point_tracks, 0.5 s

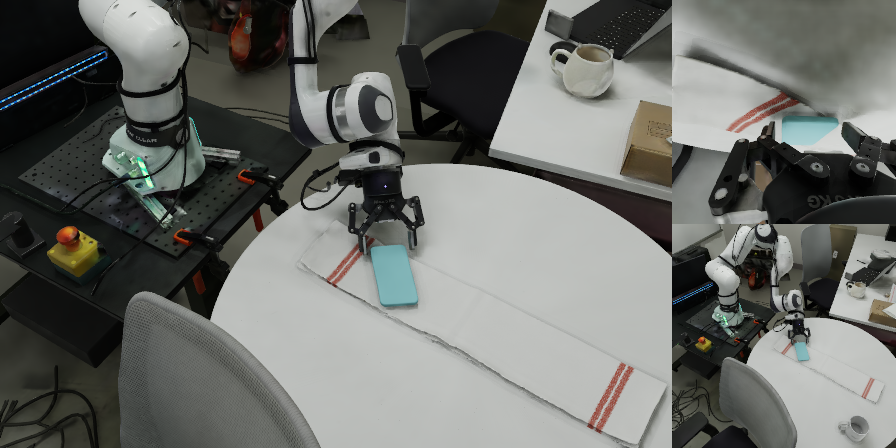R 103 57 1257, 11 99 2, 99 -11 9, 88. Camera 959, -2 -69 -72
0: (382.6, 191.7, 1.255)
1: (361.6, 256.6, 1.252)
2: (416.3, 250.4, 1.262)

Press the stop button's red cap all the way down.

0: (379.3, 166.6, 1.202)
1: (358.5, 233.9, 1.209)
2: (412.4, 227.6, 1.219)
